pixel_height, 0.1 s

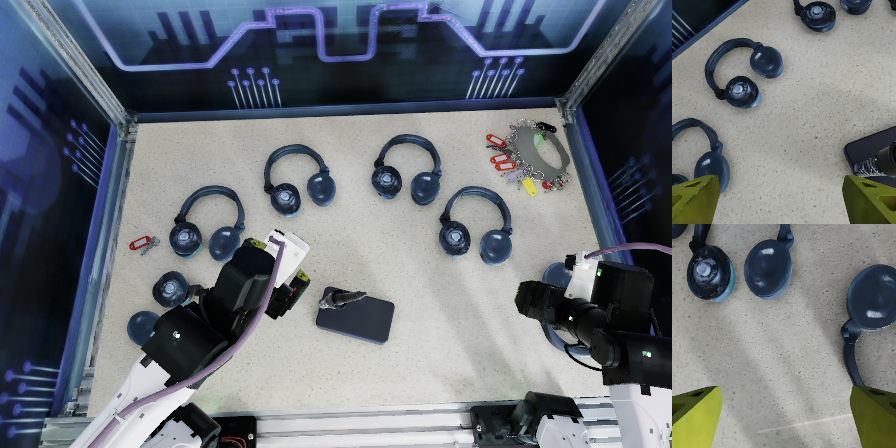R 363 752 184, -4 85 52, 97 17 -20, 68. L -104 682 228, 24 69 68, 81 25 -53, 68. Camera 917, -1 92 40, 100 1 0

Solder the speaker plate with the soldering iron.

R538308178496510504501 L279262235500500500501
